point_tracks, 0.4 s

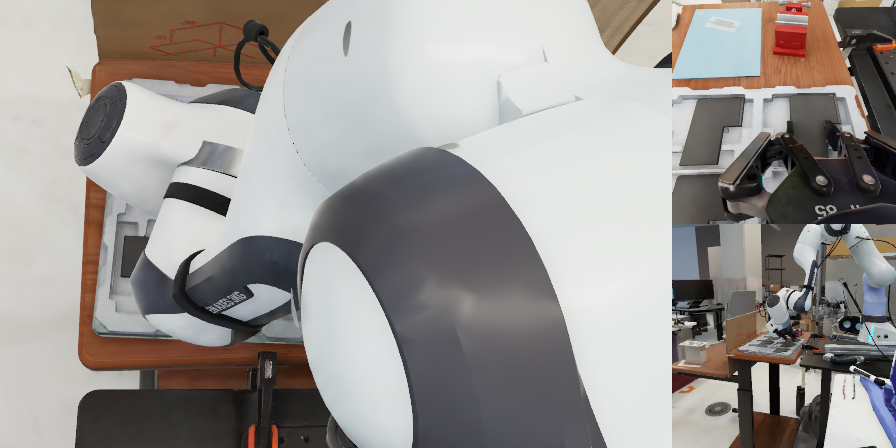R 18 43 901, 57 34 75, -1 91 -41, 43. Camera 851, 16 -39 -91
0: (281.8, 225.7, 0.811)
1: (353.6, 237.1, 0.914)
2: (353.3, 294.3, 0.888)

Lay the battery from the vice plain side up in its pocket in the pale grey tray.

0: (280.6, 226.0, 0.813)
1: (351.5, 254.8, 0.908)
2: (351.4, 276.0, 0.899)
